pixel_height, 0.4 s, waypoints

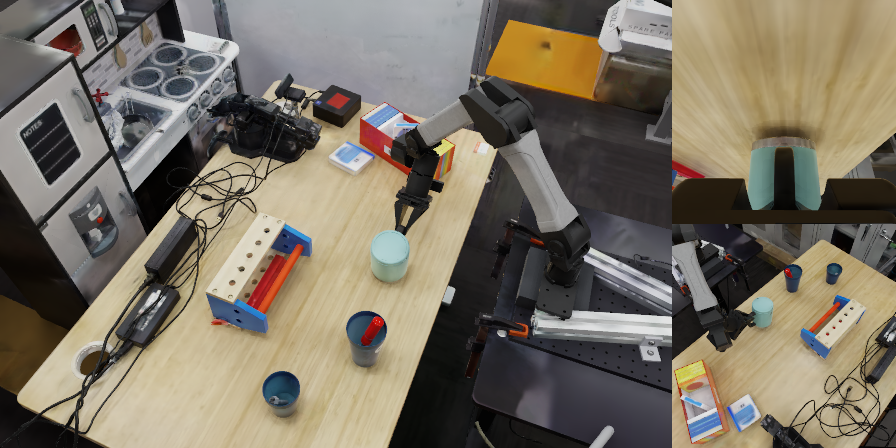R 147 1084 883, -27 81 -52, 90 2 -44, 15. Camera 1178, 0 77 64, 100 1 0

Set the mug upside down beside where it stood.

R394235082495500510485
